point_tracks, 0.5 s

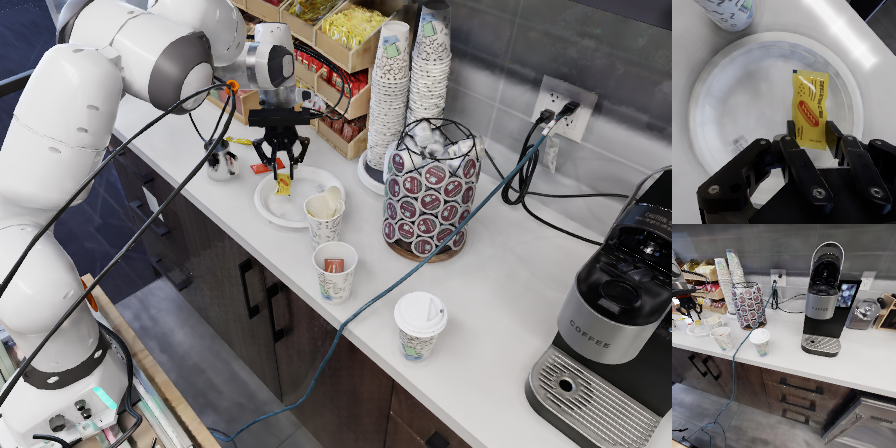R -127 -120 1270, 3 91 42, -100 3 0, 35. Camera 863, 0 -72 -69
0: (280.1, 126.1, 1.220)
1: (295.2, 174.2, 1.270)
2: (272.6, 175.0, 1.270)

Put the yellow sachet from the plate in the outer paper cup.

0: (263.4, 131.8, 1.015)
1: (278.7, 177.0, 1.104)
2: (259.7, 177.3, 1.103)
